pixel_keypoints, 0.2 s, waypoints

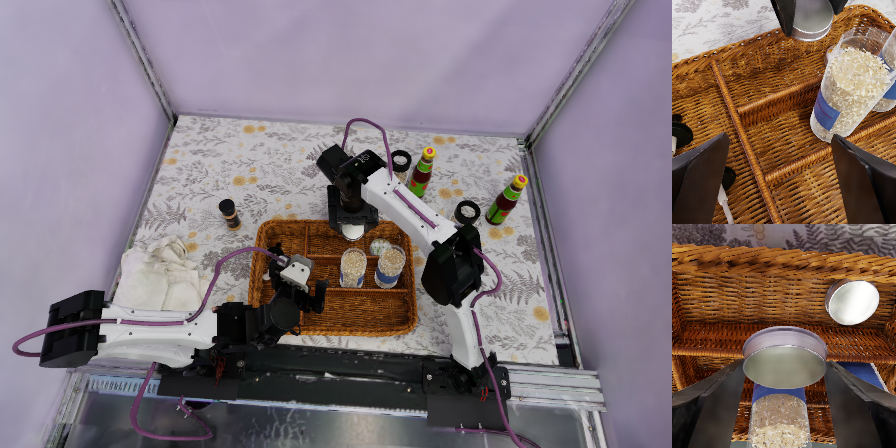R 41 8 980, 1 27 96, 100 -6 1, 58. L -57 113 904, 44 -64 63, 89 38 -23, 75. Camera 990, 2 -49 -87

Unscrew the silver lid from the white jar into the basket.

R517488537507510532521510532 L425623497478588504441554507
